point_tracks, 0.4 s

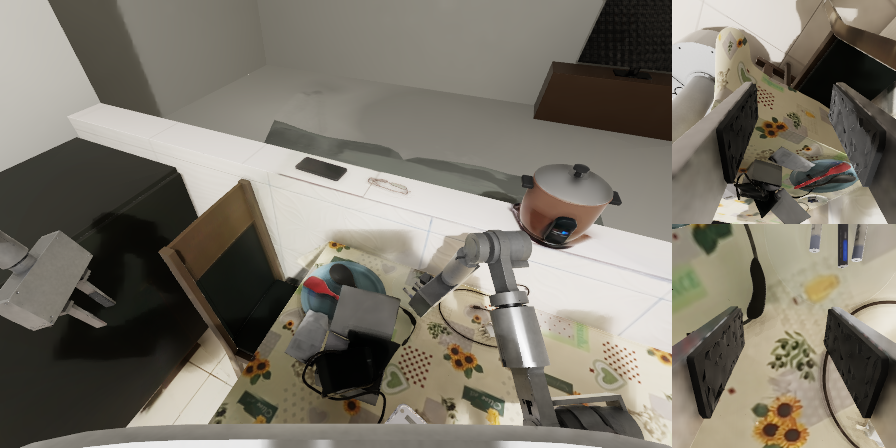R 246 216 864, -6 54 84, 80 -48 37, 45. L -505 191 692, 30 67 68, -12 -68 73, 42. Base. Camera 850, -1 -73 -68
0: (442.0, 287.0, 0.764)
1: (418.6, 310.8, 0.852)
2: (435.3, 297.1, 0.876)
10: (52.6, 281.5, 0.610)
11: (108.0, 299.9, 0.714)
12: (96.2, 325.1, 0.669)
base: (0.000, 0.000, 0.000)

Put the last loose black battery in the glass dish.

0: (439.4, 356.0, 0.650)
1: (416.3, 384.9, 0.724)
2: (438.0, 370.3, 0.747)
10: (52.6, 281.4, 0.610)
11: (108.1, 299.7, 0.714)
12: (96.3, 325.1, 0.669)
